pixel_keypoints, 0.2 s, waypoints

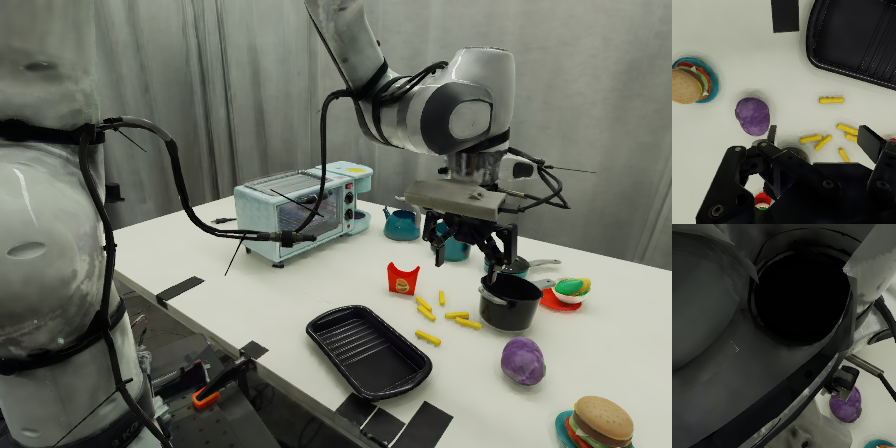R 218 84 634, 6 92 39, -73 -23 64, 88. Camera 496, 0 -93 -37

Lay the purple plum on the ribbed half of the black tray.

R685521499710632509642605486
